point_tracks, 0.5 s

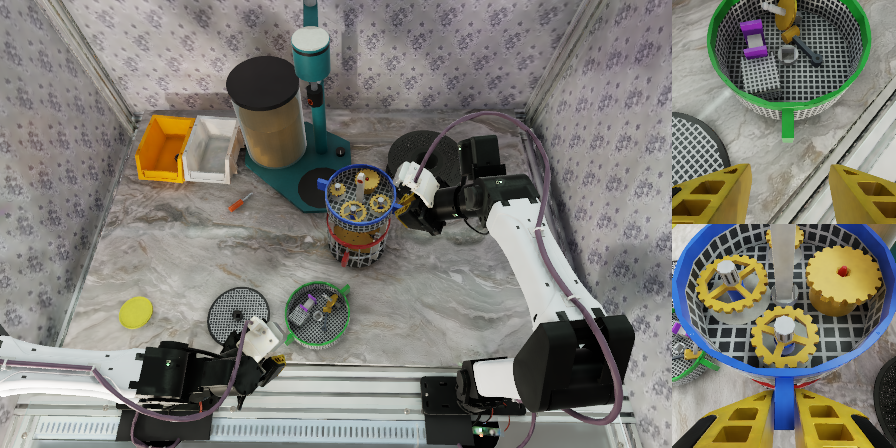R 129 -26 775, -67 8 74, 38 -82 44, 9. L -130 251 796, 51 -3 86, 66 65 -37, 43. Camera 877, -2 -48 -88
0: (456.7, 203.0, 0.687)
1: (399.6, 216.5, 0.769)
2: (404.1, 204.7, 0.782)
10: (226.2, 369.9, 0.693)
11: (280.7, 361.3, 0.784)
12: (261.7, 337.1, 0.807)

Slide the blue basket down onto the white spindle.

0: (448.3, 220.1, 0.739)
1: (396.3, 229.0, 0.823)
2: (399.3, 221.2, 0.832)
10: (226.2, 370.0, 0.693)
11: (280.9, 361.5, 0.784)
12: (261.6, 337.0, 0.807)
